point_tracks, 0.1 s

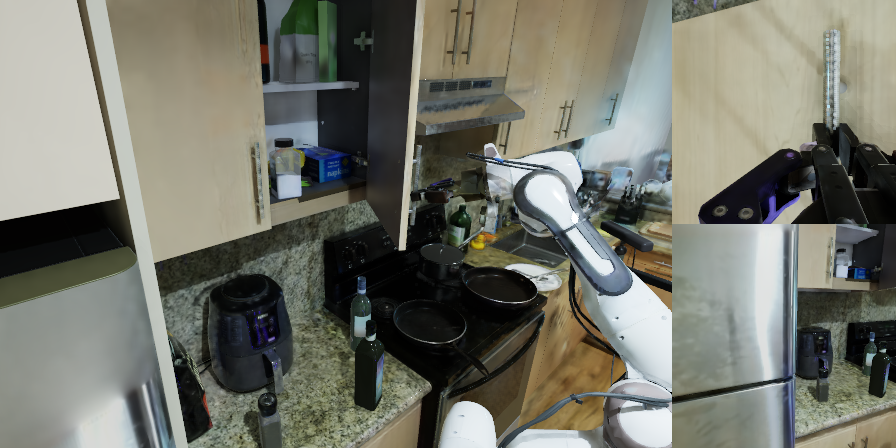R 200 -70 976, -89 15 43, -36 35 -86, 13. Camera 1019, 0 -93 -38
0: (466.3, 186.4, 0.924)
1: (417.6, 193.9, 0.990)
2: (415.2, 197.7, 0.962)

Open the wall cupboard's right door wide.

0: (478.9, 183.9, 0.939)
1: (429.4, 192.7, 0.996)
2: (428.4, 195.0, 0.978)
